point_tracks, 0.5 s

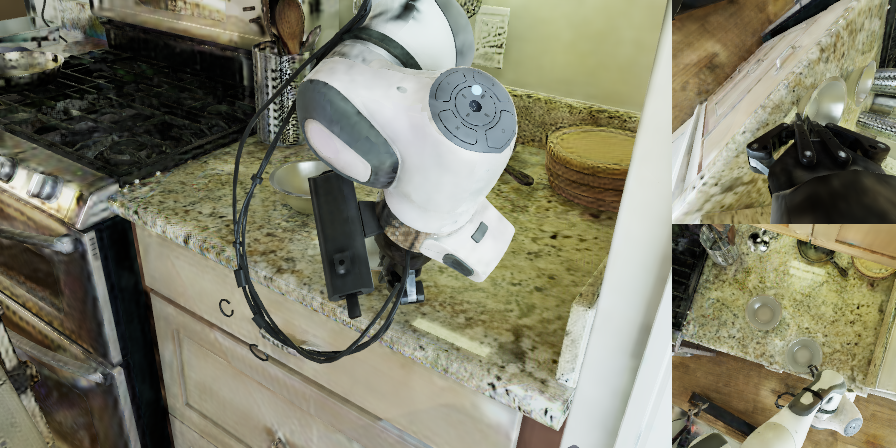R 62 59 762, -12 42 90, -16 -90 40, 8. Camera 473, 0 -87 -49
0: (408.6, 232.3, 0.654)
1: (389.2, 283.2, 0.756)
2: (384.7, 261.6, 0.768)

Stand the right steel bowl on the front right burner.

0: (315.7, 136.8, 0.706)
1: (304.4, 194.4, 0.808)
2: (301.3, 180.9, 0.816)
